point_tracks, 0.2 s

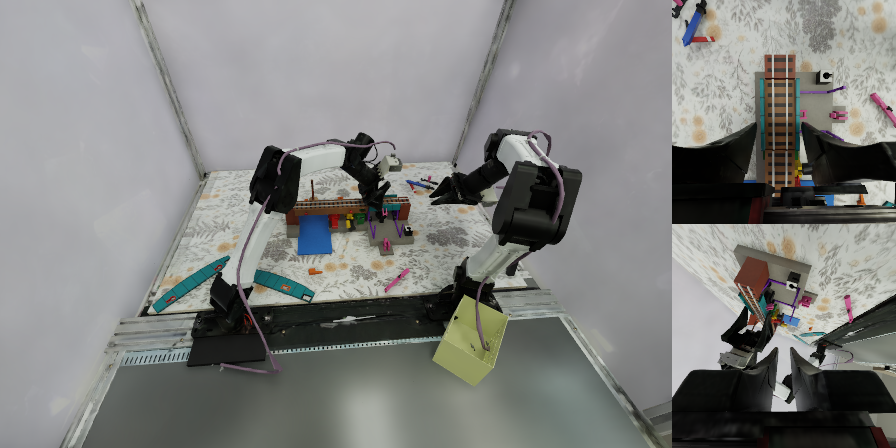R 289 -71 818, -48 42 77, 8 90 -44, 18. L 144 -84 963, 72 46 52, 8 70 -71, 73. Camera 707, 0 -73 -69
0: (471.1, 176.6, 0.725)
1: (434.4, 193.7, 0.826)
2: (437.5, 205.1, 0.810)
10: (354.2, 180.4, 0.901)
11: (381.0, 208.4, 0.930)
12: (376.0, 190.9, 0.997)

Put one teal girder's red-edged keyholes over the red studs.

0: (471.1, 176.5, 0.725)
1: (434.4, 193.6, 0.826)
2: (437.5, 205.1, 0.809)
10: (353.5, 179.0, 0.898)
11: (380.5, 207.2, 0.926)
12: (375.4, 189.7, 0.994)
